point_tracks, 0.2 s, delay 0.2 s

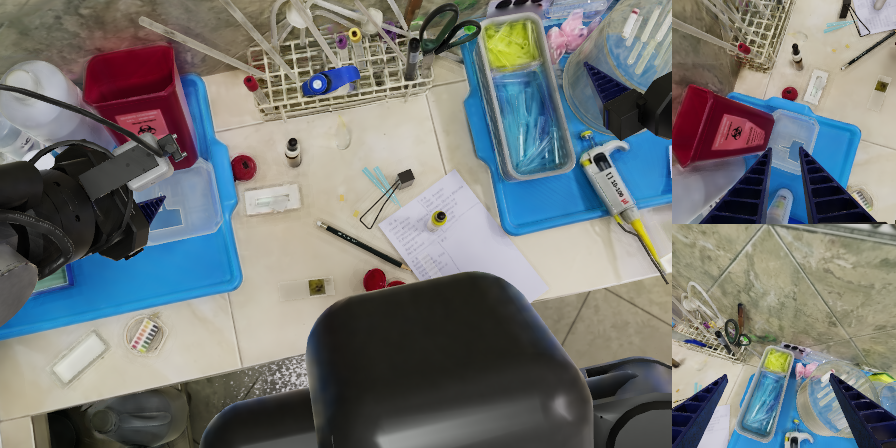R 296 -177 674, -37 -64 68, 88 -47 4, 103. L -207 -41 771, 36 -24 90, 50 87 4, 29. Camera 950, 0 -17 -98
0: (729.6, 107.9, 0.593)
1: (582.8, 72.8, 0.671)
2: (691.5, 15.8, 0.676)
10: (78.3, 211.6, 0.663)
11: (163.4, 206.2, 0.772)
12: (141.4, 168.6, 0.770)

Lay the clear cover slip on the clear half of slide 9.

10: (126.3, 190.8, 0.688)
11: (195.5, 208.1, 0.800)
12: (186.2, 167.5, 0.801)
